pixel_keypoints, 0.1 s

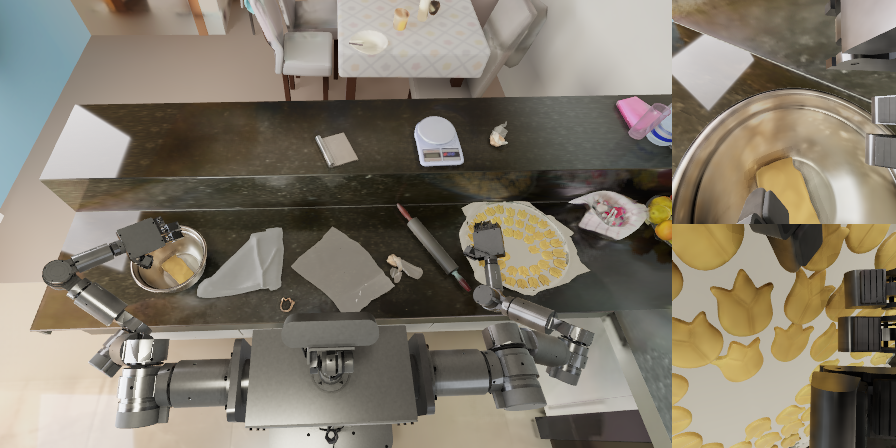R 581 77 1392, 35 28 89, -46 88 -10, 25, tips -59 -73 131, -65 -107 130, -39 -119 125, -6 -90 63. L -590 72 1179, -37 37 86, 45 -73 51, 74, tips -58 71 137, -72 152 129, -52 181 130, -11 105 32. Camera 1257, 2 -51 -86

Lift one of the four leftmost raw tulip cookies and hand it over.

R648519501648525501645536502t500501500i500500500m500501499r500500500 L322515502335515504313552500t500500500i500500500m500500500r500500500
